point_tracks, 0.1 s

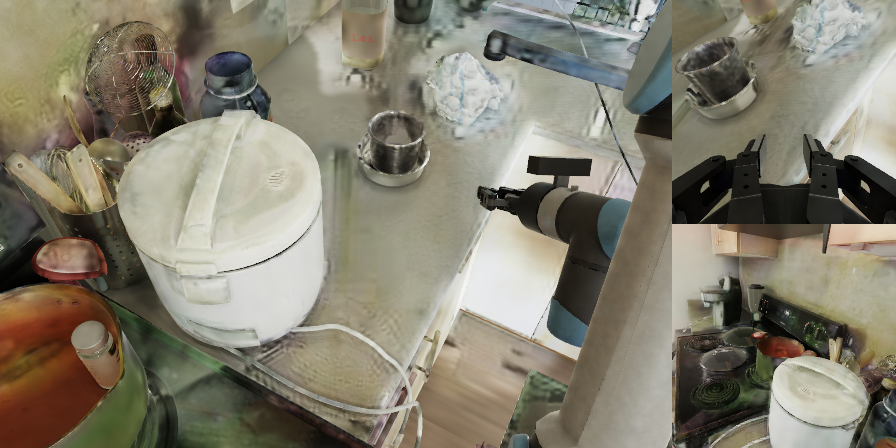R 270 -51 949, -32 -22 92, 95 -1 32, 34. Camera 905, 0 -66 -75
0: (542.6, 207.5, 0.839)
1: (482.2, 193.6, 0.941)
2: (509.6, 193.9, 0.958)

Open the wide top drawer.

0: (579.3, 234.9, 0.852)
1: (507.3, 218.5, 0.940)
2: (528.6, 224.2, 0.968)
